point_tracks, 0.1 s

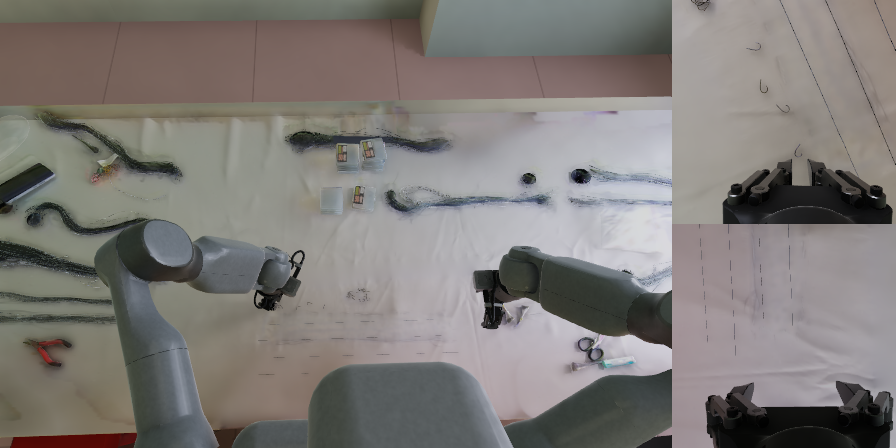R 371 217 1217, -1 42 91, -2 -91 42, 88. L -165 222 1315, -2 42 91, -38 84 -40, 18. Camera 1312, 2 -42 -91
0: (494.9, 295.1, 1.108)
1: (483.3, 329.4, 1.194)
2: (477.1, 288.0, 1.239)
10: (272.1, 291.1, 1.206)
11: (273.5, 310.1, 1.307)
12: (279.4, 297.6, 1.323)

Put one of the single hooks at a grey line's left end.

0: (495.0, 295.2, 1.108)
1: (483.4, 329.7, 1.194)
2: (477.1, 287.9, 1.240)
10: (274.2, 292.4, 1.215)
11: (275.6, 311.3, 1.316)
12: (281.4, 298.7, 1.331)
